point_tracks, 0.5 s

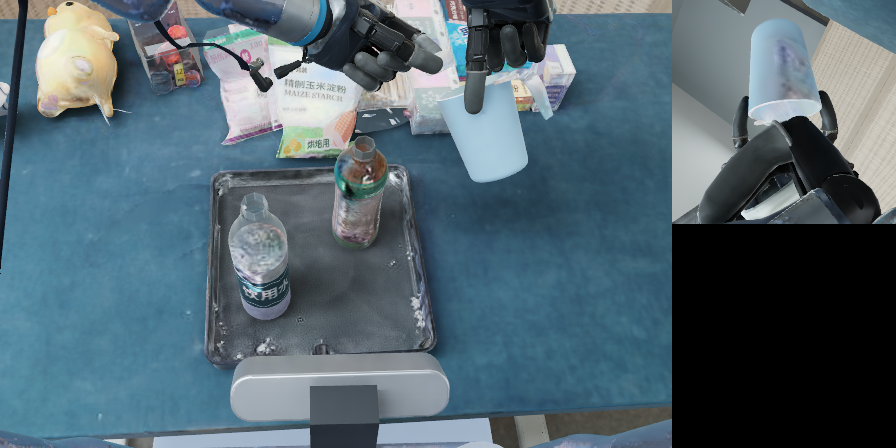R 145 -134 626, -36 81 46, 28 -38 88, 73, tips -32 82 122, -53 146 133, -39 71 72, -53 67 67, -67 70 56. L 105 -169 621, 96 26 -10, 21 -44 87, 29, tips 13 94 116, 36 121 144, 40 64 97, 48 68 75, 62 72 65. Camera 715, 4 -52 -85
0: (533.0, -18.2, 0.571)
1: (470.9, 105.0, 0.585)
2: (477.4, 88.2, 0.667)
3: (-0.032, 0.082, 0.122)
4: (-0.053, 0.146, 0.133)
5: (-0.039, 0.071, 0.072)
6: (-0.053, 0.067, 0.067)
7: (-0.067, 0.070, 0.056)
10: (326.1, 34.9, 0.633)
11: (438.2, 57.0, 0.642)
12: (435.0, 66.5, 0.600)
13: (0.013, 0.094, 0.116)
14: (0.036, 0.121, 0.144)
15: (0.040, 0.064, 0.097)
16: (0.048, 0.068, 0.075)
17: (0.062, 0.072, 0.065)

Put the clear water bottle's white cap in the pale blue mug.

0: (533.1, -18.1, 0.571)
1: (472.6, 100.3, 0.606)
2: (475.8, 92.0, 0.647)
10: (355.5, 58.7, 0.643)
11: (465.9, 78.1, 0.657)
12: (464.8, 90.6, 0.602)
13: (0.014, 0.093, 0.117)
14: (0.036, 0.123, 0.145)
